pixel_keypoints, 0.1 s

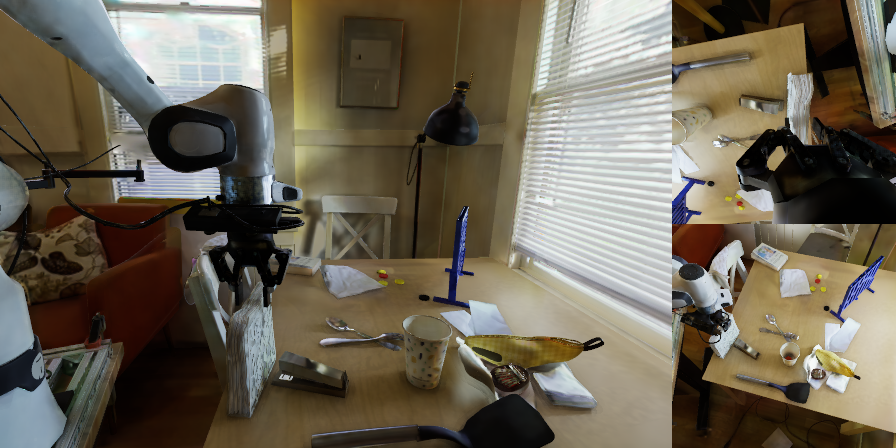R -146 132 578, -1 97 22, -100 -3 8, 45. Camera 428, 2 -98 -22

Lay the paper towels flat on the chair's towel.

R415513497434613498401610496
